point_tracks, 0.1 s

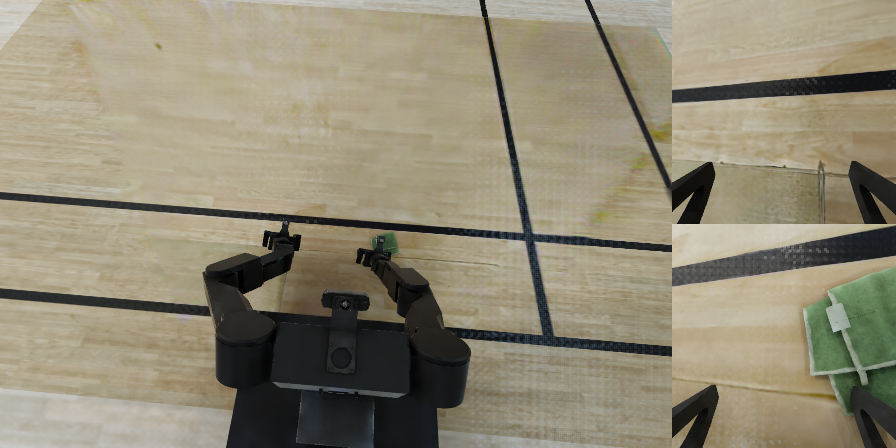R 146 126 1564, -22 -26 94, 96 14 26, 99. L -225 46 1478, -19 -33 92, 96 13 25, 99. Camera 1459, 1 -48 -88
0: (378.7, 263.0, 1.451)
1: (356.7, 251.5, 1.549)
2: (382.1, 254.7, 1.580)
10: (282.8, 246.7, 1.367)
11: (295.5, 237.1, 1.493)
12: (266.6, 233.5, 1.464)

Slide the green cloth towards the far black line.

0: (380.1, 262.4, 1.451)
1: (358.2, 250.9, 1.550)
2: (383.8, 254.2, 1.580)
10: (282.8, 246.7, 1.367)
11: (295.5, 237.1, 1.493)
12: (266.6, 233.4, 1.464)
